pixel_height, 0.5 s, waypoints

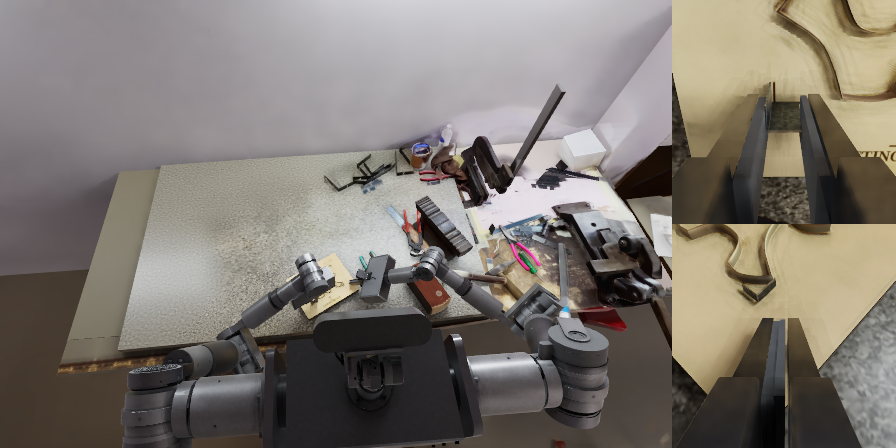R 31 1209 516, -69 70 19, 28 1 96, 0. L -104 1202 447, 0 100 1, 85 0 53, 11. Camera 1246, -2 85 53, 100 2 0

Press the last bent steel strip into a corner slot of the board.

R353282037500500500500 L314301042500500499494
